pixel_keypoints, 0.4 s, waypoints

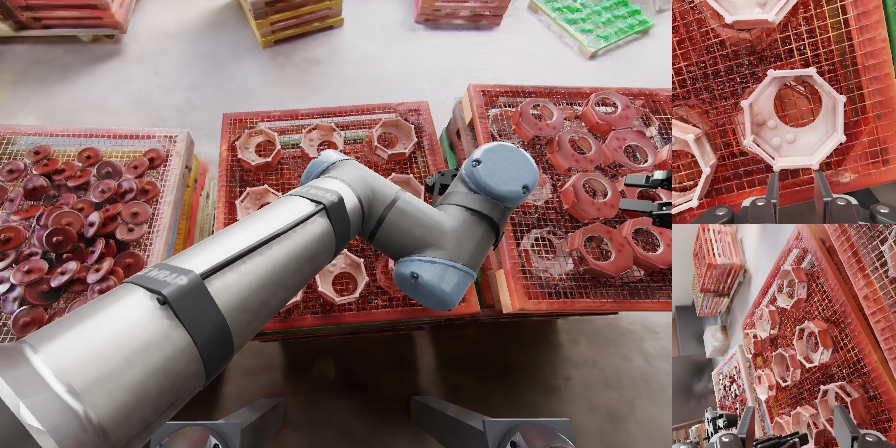R 464 -49 505, -74 -18 65, 45 58 68, 58. L 179 65 632, 0 39 92, 99 15 -6, 28. Camera 762, 1 -39 -92

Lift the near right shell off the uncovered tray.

R885468494792429498785474492 L609516500601552500580546499
